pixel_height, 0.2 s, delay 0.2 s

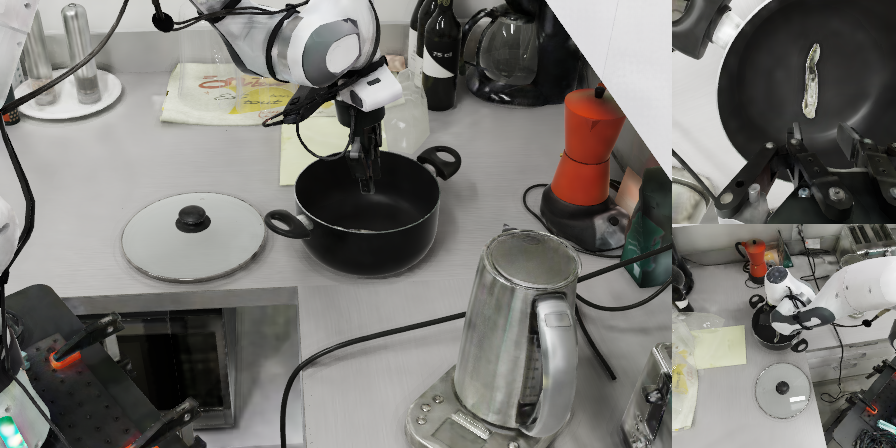R 58 781 1165, 14 99 -3, 27 -1 96, 42. Camera 911, 0 60 80, 100 0 0

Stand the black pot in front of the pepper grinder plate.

R354190157502500513499
